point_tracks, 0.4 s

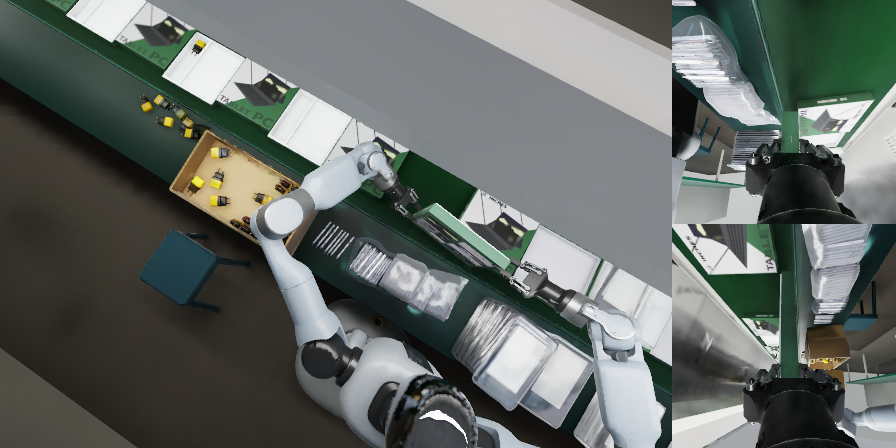R 465 107 988, -66 -49 56, -63 77 -6, 31. L 280 -25 1180, 63 57 52, 64 -77 7, 31. Camera 1368, 0 -19 -98
0: (541.0, 286.7, 0.920)
1: (504.5, 254.7, 0.989)
2: (493.8, 268.6, 0.986)
10: (399.3, 195.1, 1.118)
11: (422.9, 211.0, 1.182)
12: (413.6, 222.5, 1.179)

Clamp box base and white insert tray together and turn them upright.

0: (526.9, 276.3, 0.944)
1: (492.3, 248.9, 1.024)
2: (487.8, 254.1, 1.026)
10: (399.1, 184.8, 1.143)
11: (420.0, 200.1, 1.213)
12: (416.4, 204.6, 1.215)
